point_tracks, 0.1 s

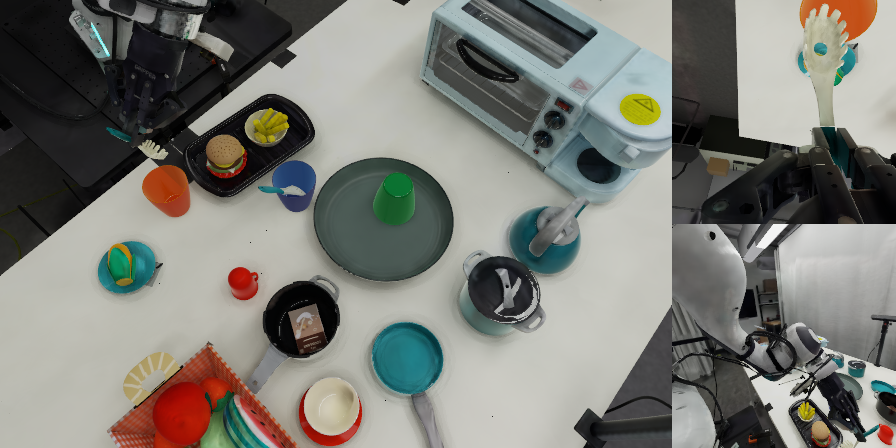R -304 -133 779, -42 80 43, 85 51 -14, 14. Camera 857, 0 -45 -89
0: (154.2, 60.2, 0.728)
1: (123.6, 129.7, 0.782)
2: (141.8, 140.9, 0.777)

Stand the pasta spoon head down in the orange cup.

0: (149.9, 72.3, 0.725)
1: (123.1, 141.7, 0.781)
2: (132.5, 149.1, 0.777)
